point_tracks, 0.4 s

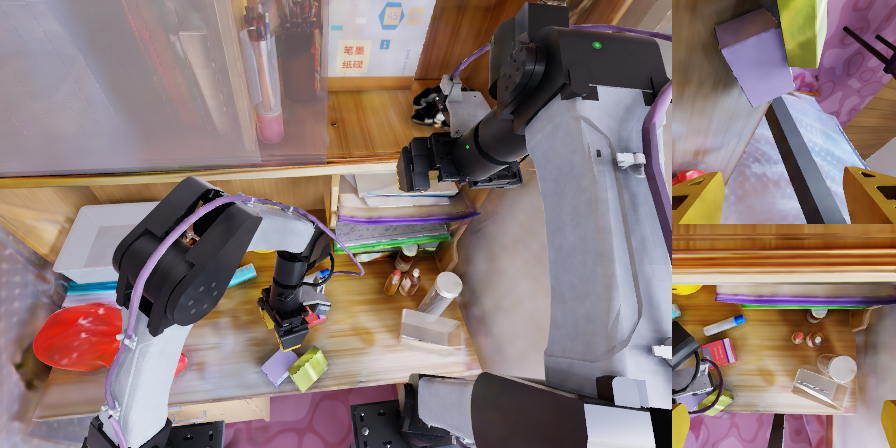R 156 -67 472, -13 17 98, 99 -7 14, 93. L -114 221 649, -20 89 40, 56 44 -70, 56. Camera 807, 6 -60 -79
0: (491.9, 144.6, 0.354)
1: (405.4, 180.1, 0.463)
2: (478.0, 176.5, 0.480)
10: (287.3, 285.3, 0.601)
11: (288.0, 347.3, 0.623)
12: (271.3, 321.6, 0.676)

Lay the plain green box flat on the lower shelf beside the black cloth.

10: (300.5, 282.1, 0.679)
11: (318.4, 338.5, 0.682)
12: (300.8, 324.1, 0.743)
